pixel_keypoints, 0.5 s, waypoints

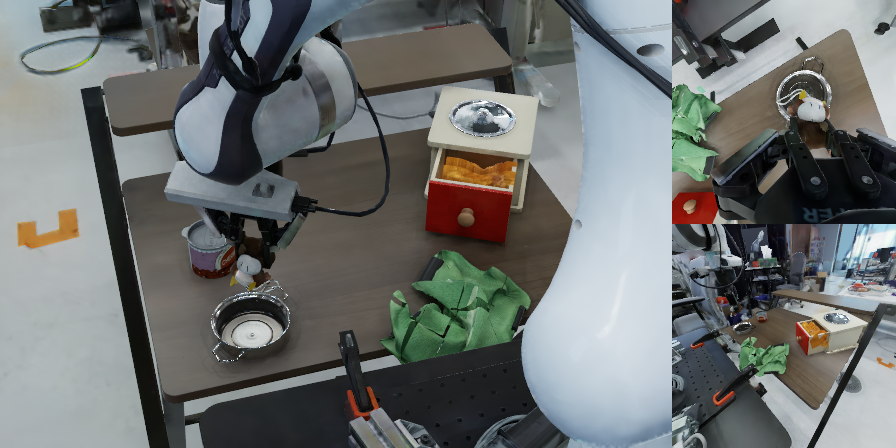R -97 36 1131, -1 76 65, -98 -15 16, 31. Camera 898, 0 -76 -65

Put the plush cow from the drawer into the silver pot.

R408517547420627546405624542
